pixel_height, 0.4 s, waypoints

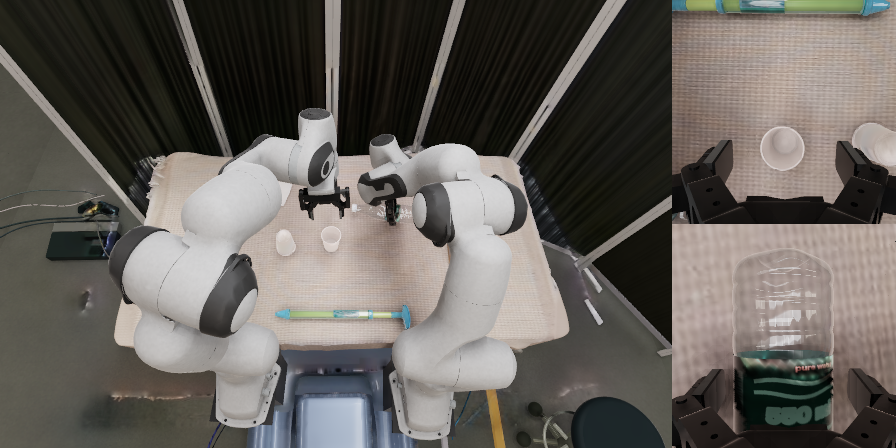R 212 1172 691, 22 96 -19, -14 -17 -98, 85. L -18 950 555, 7 97 -23, -100 6 -3, 72. Camera 1200, 1 87 48, 100 -1 0

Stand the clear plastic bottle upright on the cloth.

R393213030500500500496 L327215251
